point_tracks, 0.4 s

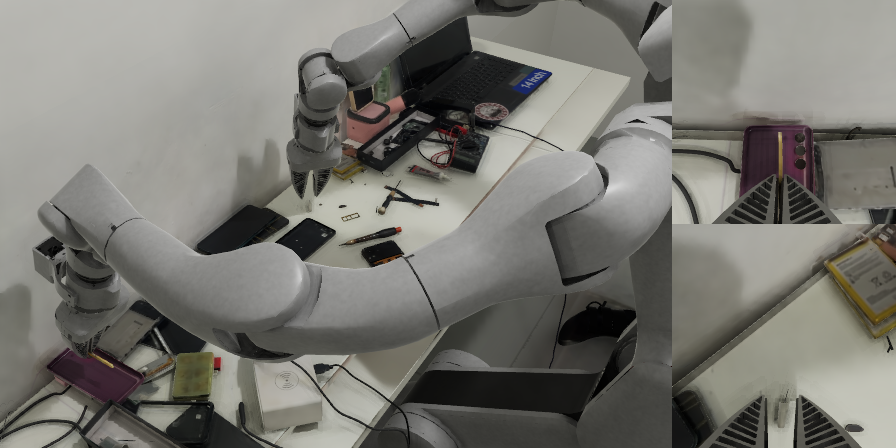R -56 -69 1479, -10 52 85, 96 -16 21, 22. L -392 195 1123, -31 59 75, 55 -53 65, 2. Camera 926, -1 -78 -63
0: (312.6, 155.2, 1.378)
1: (298.5, 192.1, 1.475)
2: (318.5, 188.9, 1.484)
10: (88.8, 310.6, 1.033)
11: (90.1, 344.2, 1.130)
12: (79.1, 353.3, 1.116)

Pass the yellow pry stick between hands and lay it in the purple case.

0: (313.7, 164.8, 1.395)
1: (300.1, 200.7, 1.492)
2: (319.8, 197.4, 1.501)
10: (93.3, 323.1, 1.047)
11: (93.9, 356.3, 1.143)
12: (84.2, 364.5, 1.130)
